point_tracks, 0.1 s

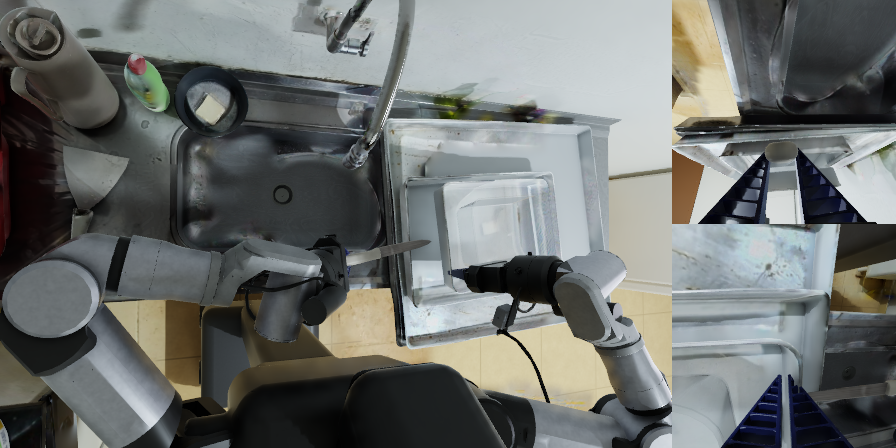R 264 112 866, -52 12 85, -85 7 -53, 9. L 21 76 795, 27 -6 96, -12 -99 -3, 26. Camera 897, 31 -2 -95
0: (498.8, 272.3, 0.765)
1: (456.7, 272.2, 0.874)
2: (448.0, 274.0, 0.859)
10: (330.0, 270.7, 0.680)
11: (344.8, 249.6, 0.795)
12: (347.4, 271.4, 0.796)

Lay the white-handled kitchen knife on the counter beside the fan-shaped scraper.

0: (498.7, 272.3, 0.765)
1: (455.3, 272.6, 0.872)
2: (449.3, 273.8, 0.861)
10: (321.7, 271.6, 0.674)
11: (339.3, 256.8, 0.789)
12: (340.4, 266.3, 0.789)
